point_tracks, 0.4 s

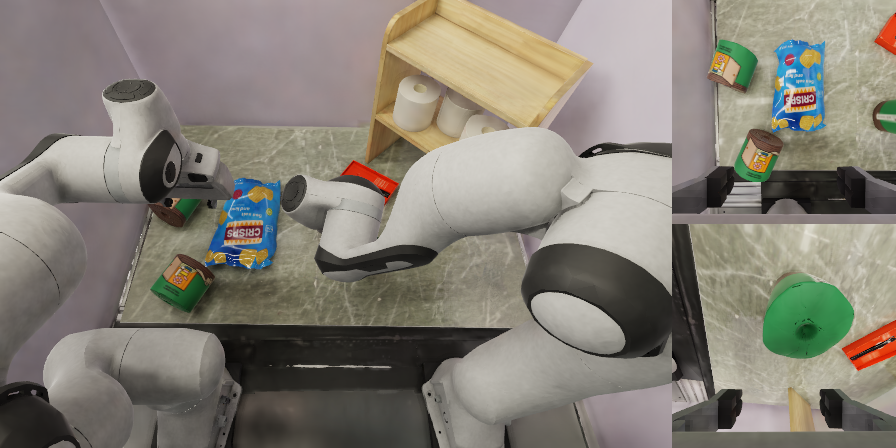R 74 25 866, 53 28 80, -26 -84 47, 60. L -305 -45 758, -4 52 86, 100 3 3, 78. Camera 952, 3 -51 -86
0: (341.0, 219.9, 0.770)
1: (372.5, 249.4, 0.847)
2: (362.4, 220.4, 0.885)
10: (169.5, 164.5, 0.655)
11: (213.4, 203.2, 0.759)
12: (165.7, 201.4, 0.756)

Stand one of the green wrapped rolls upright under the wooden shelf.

0: (339.6, 219.6, 0.773)
1: (371.1, 249.9, 0.849)
2: (361.1, 221.5, 0.888)
